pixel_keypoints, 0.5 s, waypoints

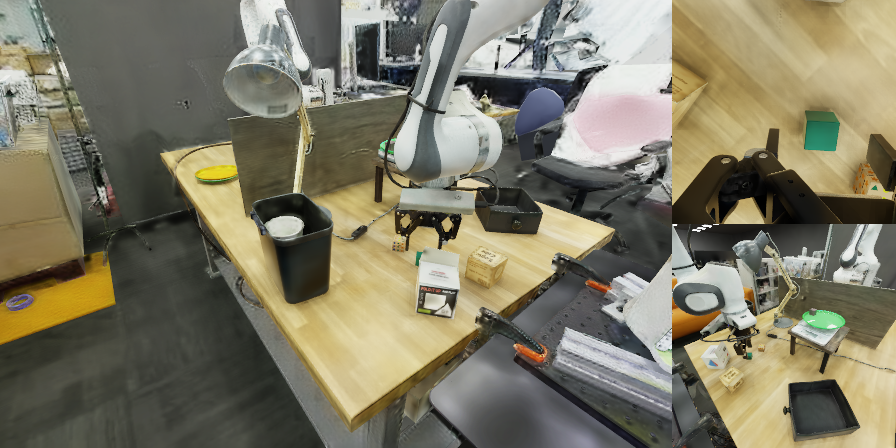R 203 57 770, 2 87 49, -97 -10 22, 67. Camera 479, -2 -87 -50

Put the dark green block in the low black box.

R591480515606551513566544514
